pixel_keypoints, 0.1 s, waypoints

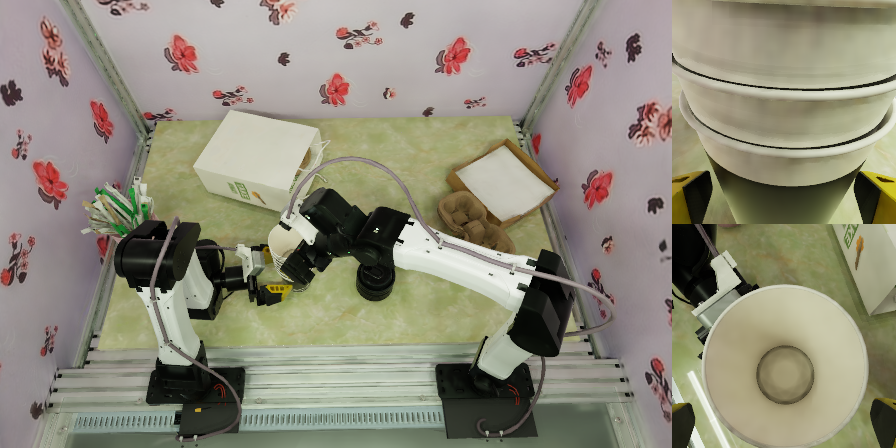R -66 45 844, -56 11 82, 51 -74 44, 92. L -116 112 981, 97 -11 20, 20 82 -53, 75. Camera 965, 0 -51 -86

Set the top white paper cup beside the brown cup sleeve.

R500527500451569498483502502 L397581497452596499447546495
